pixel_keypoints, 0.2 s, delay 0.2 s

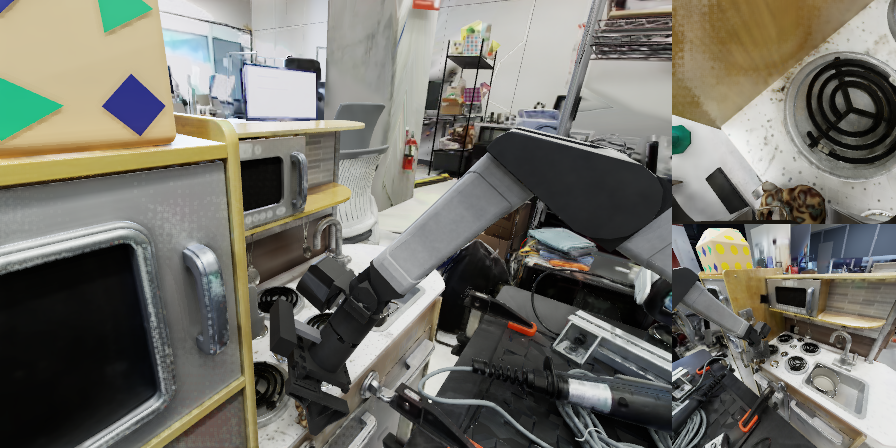R -34 292 517, -57 80 17, -19 -33 92, 67. Camera 481, 5 -93 -36

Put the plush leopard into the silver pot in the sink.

R522692497480801525476749485
